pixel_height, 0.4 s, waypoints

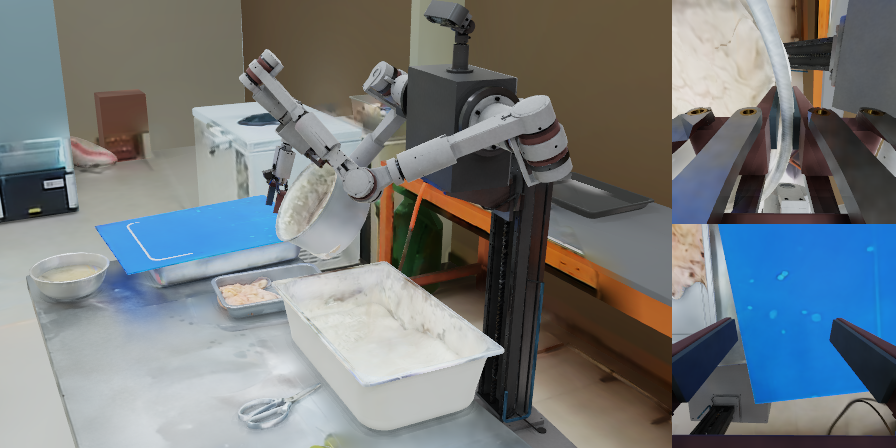R -194 735 2143, -23 97 -11, -34 3 94, 78. L 17 497 1756, 68 70 22, 67 -71 21, 8. Camera 915, 0 34 94, 100 0 0

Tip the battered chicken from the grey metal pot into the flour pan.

L370177407517470461492
